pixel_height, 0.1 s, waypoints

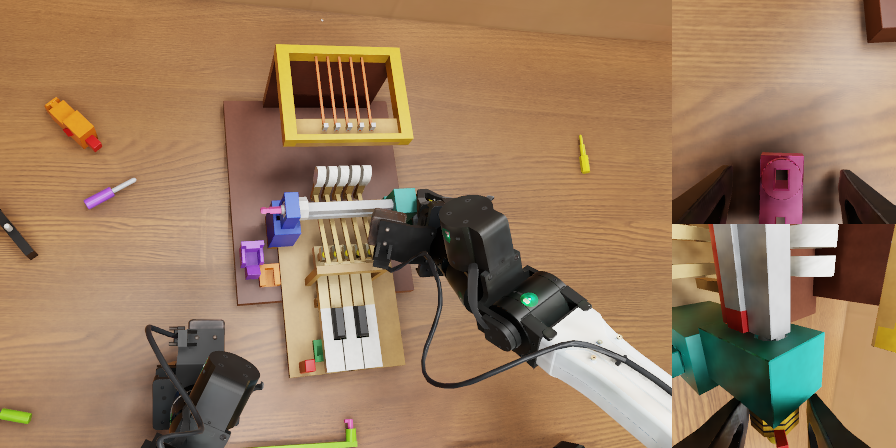R 287 715 248, -9 69 71, -7 -72 69, 33. L 7 835 39, -1 87 49, 100 -1 4, 58. Camera 860, 22 93 28, 97 -23 0

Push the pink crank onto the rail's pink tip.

R423207144500501499499 L198368017501501502501
